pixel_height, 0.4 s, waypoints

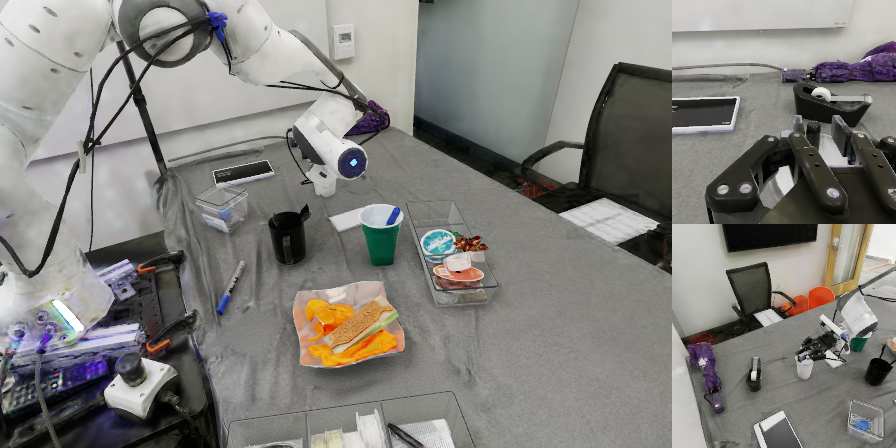R -76 468 1098, -26 27 93, 96 1 27, 30. Camera 606, -3 56 83, 100 6 0

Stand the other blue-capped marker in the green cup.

R320129213495487493499
